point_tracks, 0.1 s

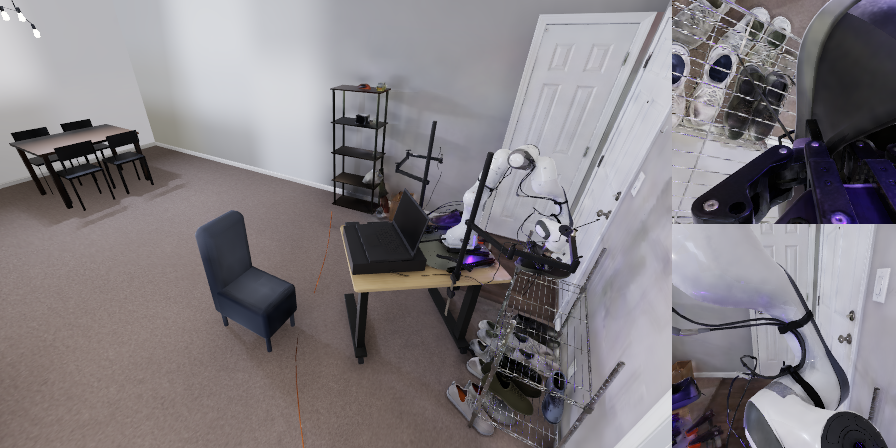R 1163 247 1803, 9 63 77, 11 -78 62, 13. Camera 1211, 0 -85 -52
0: (546.1, 255.3, 1.711)
1: (538.0, 269.2, 1.793)
2: (536.4, 264.3, 1.813)

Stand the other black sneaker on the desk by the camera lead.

0: (538.5, 246.7, 1.687)
1: (530.4, 260.5, 1.772)
2: (529.2, 257.5, 1.785)
